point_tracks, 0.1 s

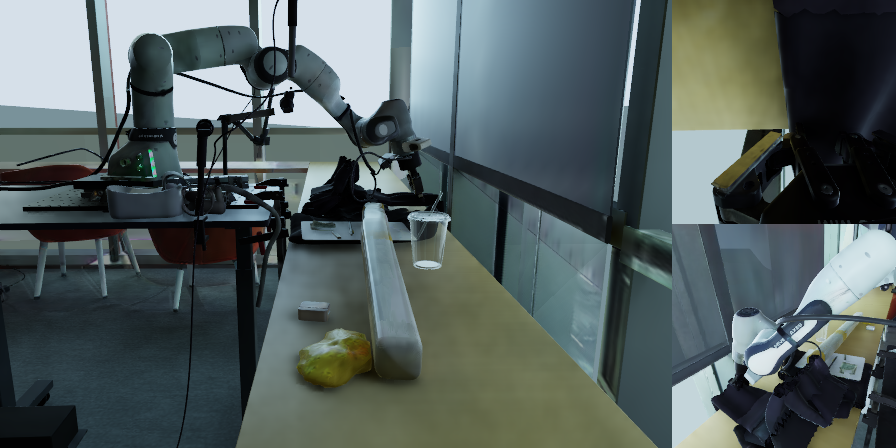R 285 -81 1845, 30 93 21, -1 -22 98, 32. Camera 365, 0 -98 -22
0: (410.8, 166.1, 1.820)
1: (421.8, 201.4, 1.820)
2: (419.3, 198.7, 1.870)

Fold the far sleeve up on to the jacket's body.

0: (404.6, 148.8, 1.807)
1: (414.3, 183.8, 1.822)
2: (413.4, 182.9, 1.842)
